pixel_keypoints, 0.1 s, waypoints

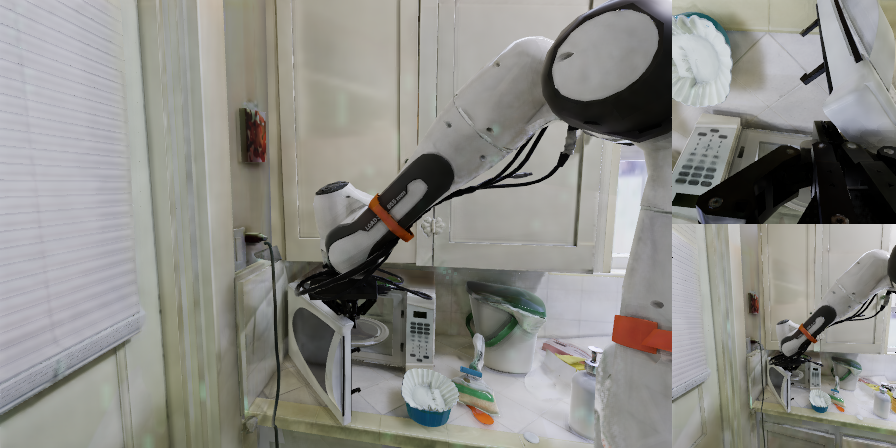R 41 235 781, 15 89 43, -98 6 21, 0. Camera 561, 0 -99 -11

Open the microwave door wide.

R499589478511648485503648484
